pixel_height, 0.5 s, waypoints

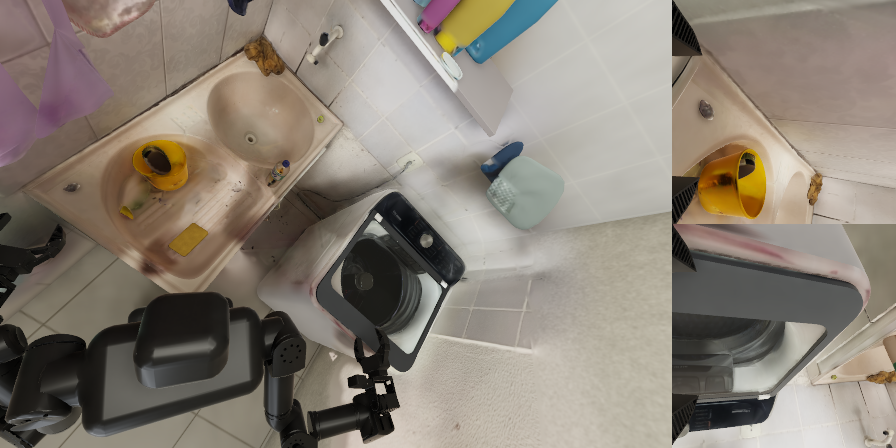R 611 887 -133, 4 45 89, 25 -87 43, 94. L -341 944 186, 17 25 95, 98 -4 -17, 94. Camera 1044, 46 85 24, 88 -48 0

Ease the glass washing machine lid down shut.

R364339175482495504500
